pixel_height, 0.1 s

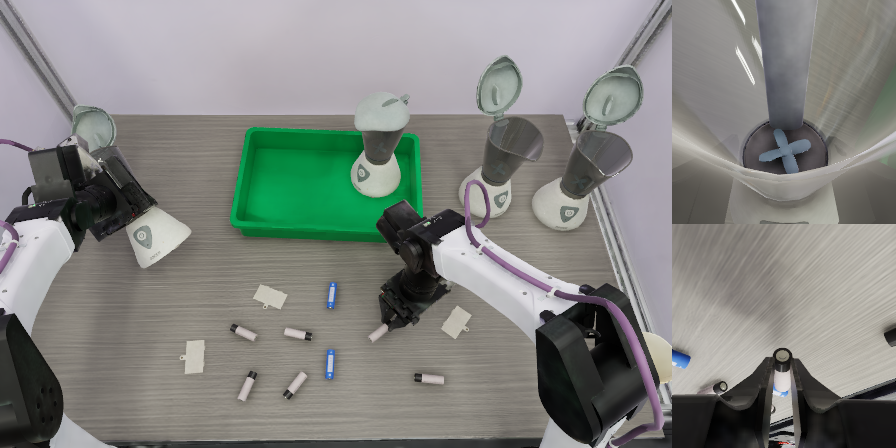R 103 801 272, -3 100 -5, 62 -2 -78, 13. L -358 731 454, -1 73 69, 83 -37 41, 62. Camera 850, 0 86 50, 100 -1 0

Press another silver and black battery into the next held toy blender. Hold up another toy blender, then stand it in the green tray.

R390316070504498499487 L148214139494499485459
